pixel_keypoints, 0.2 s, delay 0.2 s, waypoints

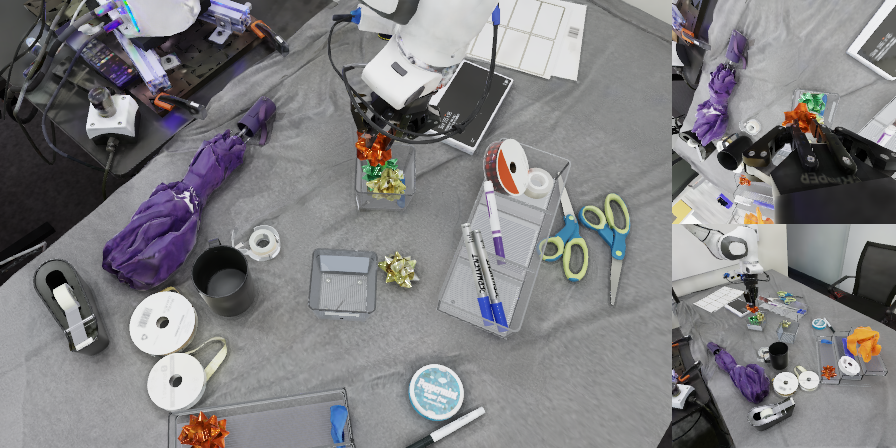R 67 -128 855, -24 44 87, 97 11 21, 25. Camera 847, 0 -46 -89

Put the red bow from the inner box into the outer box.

R544380444523456454536451450
